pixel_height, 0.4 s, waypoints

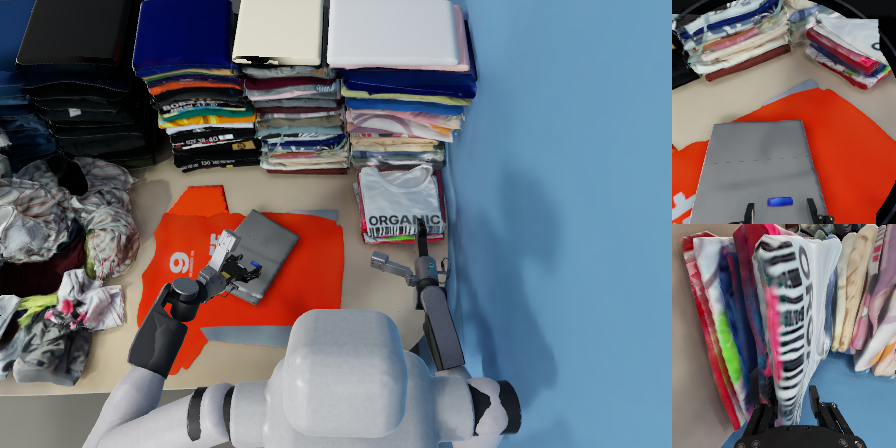R 251 1148 539, 6 37 93, 3 -93 37, 32. L -238 1164 431, 39 71 59, 83 0 -56, 59. Camera 1252, 1 90 43, 100 -1 0

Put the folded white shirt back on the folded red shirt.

R420236110500500500510 L248264087501500500501
